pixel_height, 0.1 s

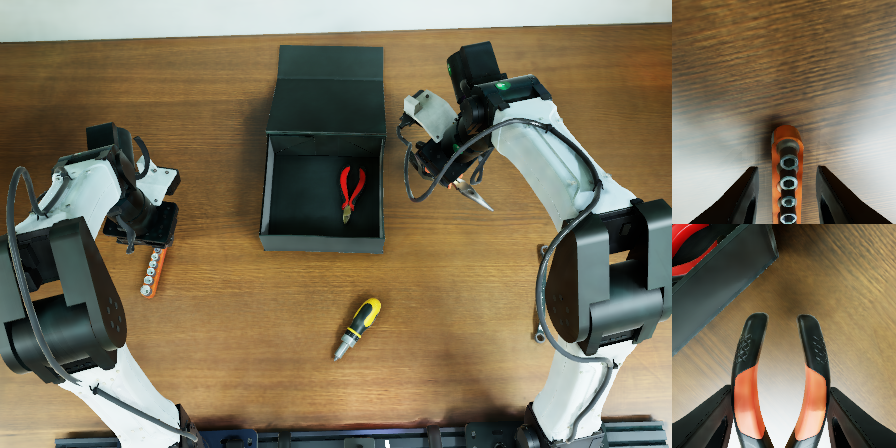R 151 797 402, -23 96 16, 70 4 72, 50. L -302 872 301, 4 100 -2, 99 -4 -15, 34. Camera 896, -1 94 35, 100 1 0

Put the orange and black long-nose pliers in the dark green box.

R393149142510492503459 L161235018501501503501
